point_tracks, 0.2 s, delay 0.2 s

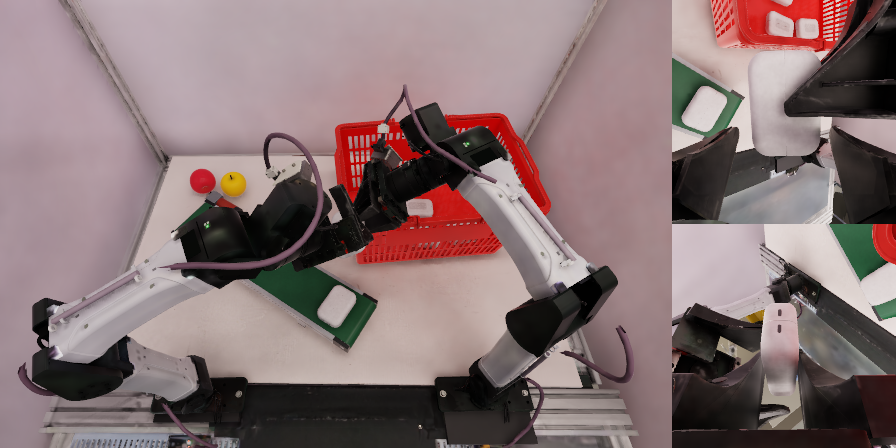R 31 2 646, -79 38 48, 61 44 66, 27. L 12 25 626, 45 -21 87, 79 -35 -50, 86. Camera 872, -2 -56 -83
0: (414.0, 197.4, 0.588)
1: (345.4, 219.3, 0.630)
2: (360.9, 231.0, 0.661)
10: (306.7, 259.5, 0.522)
11: (369.0, 228.2, 0.600)
12: (319.4, 248.5, 0.653)

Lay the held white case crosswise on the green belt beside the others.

0: (413.7, 197.1, 0.588)
1: (349.6, 222.6, 0.638)
2: (356.1, 227.6, 0.651)
10: (306.6, 259.2, 0.522)
11: (368.7, 227.4, 0.600)
12: (318.7, 247.9, 0.653)
